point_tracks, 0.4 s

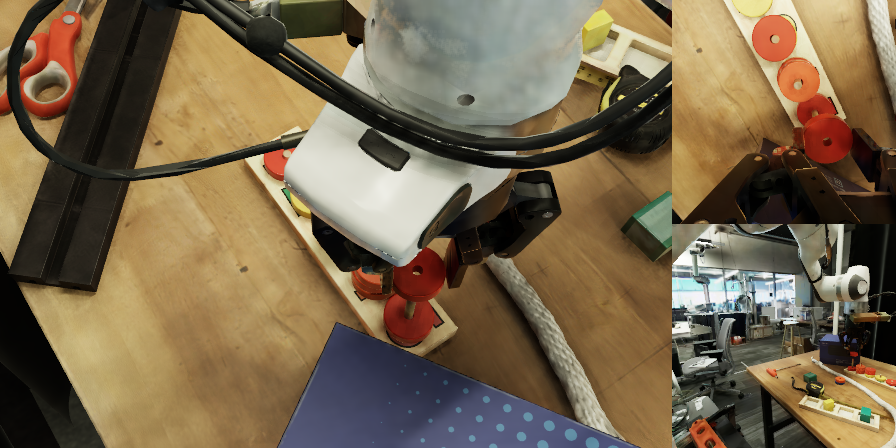R 53 29 524, -2 47 88, 99 -8 6, 36. Camera 571, 0 -47 -88
0: (443.4, 168.9, 0.418)
1: (375.4, 272.8, 0.522)
2: (461.7, 265.4, 0.525)

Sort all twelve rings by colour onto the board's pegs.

0: (442.9, 186.9, 0.427)
1: (405.7, 282.0, 0.533)
2: (436.6, 279.2, 0.534)
